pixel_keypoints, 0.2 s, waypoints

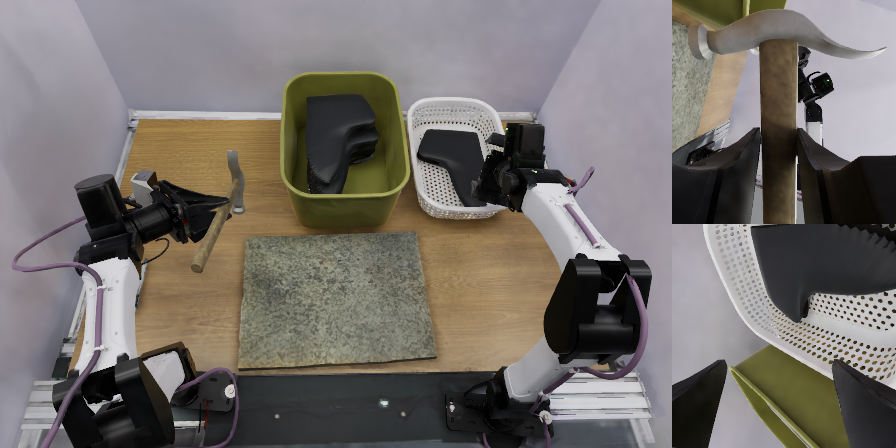R 323 -129 978, 20 -23 95, -24 93 28, 85. L -207 -31 814, 72 -41 56, 6 -77 -63, 28. Camera 940, 2 -52 -85

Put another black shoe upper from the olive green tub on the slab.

R650425477643383490641461476 L323515500385467512386481490
